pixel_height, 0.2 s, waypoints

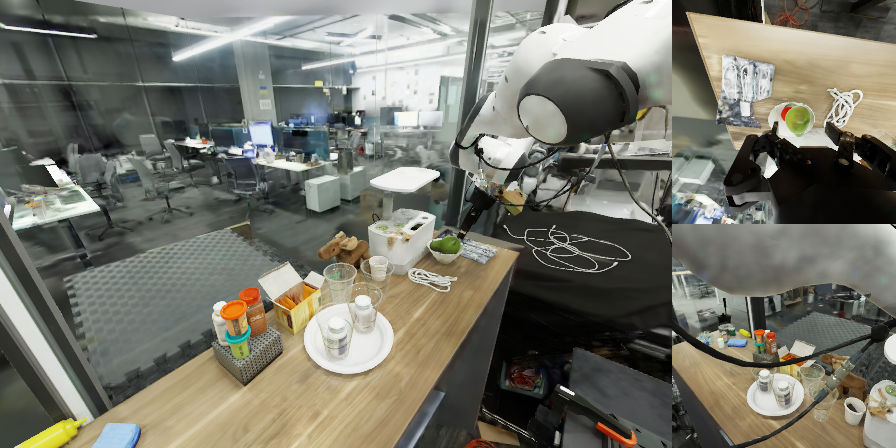R 406 410 826, -21 95 21, -60 5 -80, 76. Camera 541, -2 40 92, 100 5 0

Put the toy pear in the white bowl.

R465233131499500500499
